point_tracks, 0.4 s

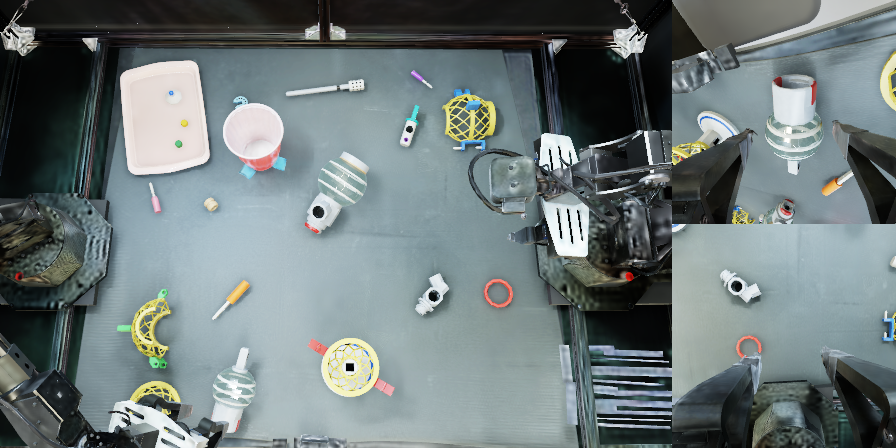R 241 -9 737, -36 25 90, 0 -96 27, 45. L -196 289 801, 44 19 88, -87 -18 47, 59. Camera 934, 1 -27 -96
0: (579.5, 190.7, 0.629)
1: (514.7, 240.8, 0.728)
2: (510.3, 195.0, 0.746)
10: (143.3, 431.1, 0.695)
11: (184.3, 409.9, 0.819)
12: (224.5, 428.4, 0.782)

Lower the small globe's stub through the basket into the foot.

0: (579.4, 190.9, 0.629)
1: (514.6, 240.7, 0.728)
2: (510.2, 195.3, 0.745)
10: (146.5, 431.8, 0.696)
11: (184.5, 409.5, 0.821)
12: (225.9, 427.6, 0.786)
